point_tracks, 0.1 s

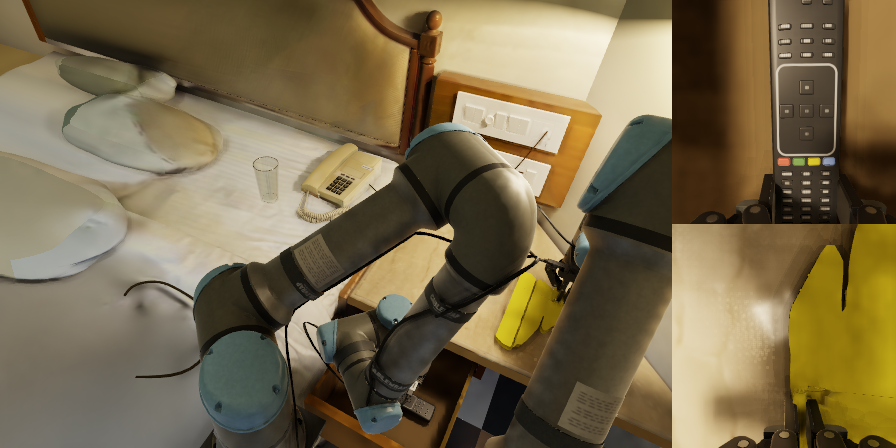R 540 173 1064, -1 74 67, -86 -35 37, 9. L 113 394 1082, 0 74 67, -50 58 -64, 41. Camera 1047, 0 -74 -68
0: (582.6, 262.3, 0.984)
1: (569.7, 299.2, 1.059)
2: (557.1, 294.3, 1.070)
10: (386.8, 360.6, 1.001)
11: (377.1, 397.7, 1.062)
12: (388.2, 377.0, 1.102)

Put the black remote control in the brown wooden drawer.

0: (582.6, 264.3, 0.986)
1: (567.7, 300.4, 1.063)
2: (558.9, 296.9, 1.070)
10: (386.3, 362.1, 1.004)
11: (380.3, 392.0, 1.078)
12: (384.0, 385.0, 1.091)
